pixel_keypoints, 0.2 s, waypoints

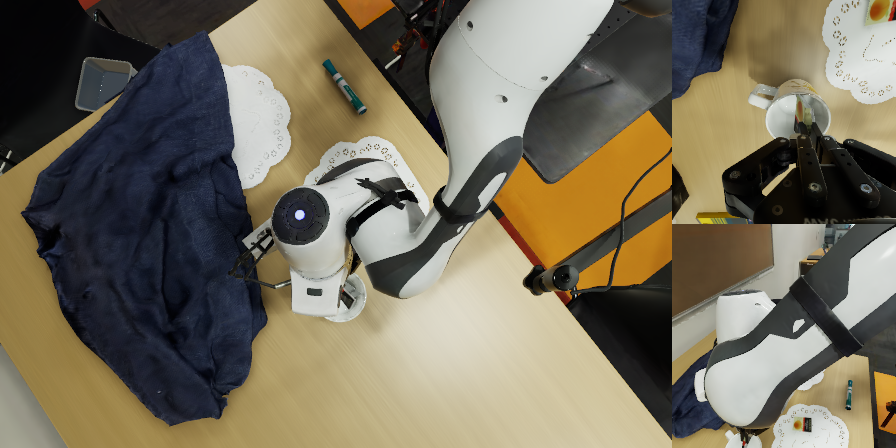R 1 101 989, 12 32 94, 77 -63 12, 9. Camera 1129, 0 -15 -99

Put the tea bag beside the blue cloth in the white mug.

R491566523495599521504588520
